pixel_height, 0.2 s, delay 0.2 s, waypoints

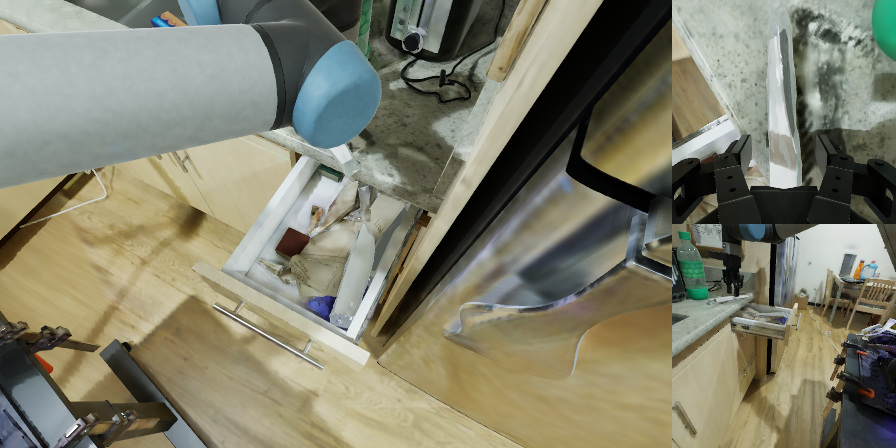R -22 456 428, -7 99 10, 84 1 54, 53. Camera 640, 0 89 45, 100 0 0

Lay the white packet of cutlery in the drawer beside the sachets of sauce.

R323121172500501501496
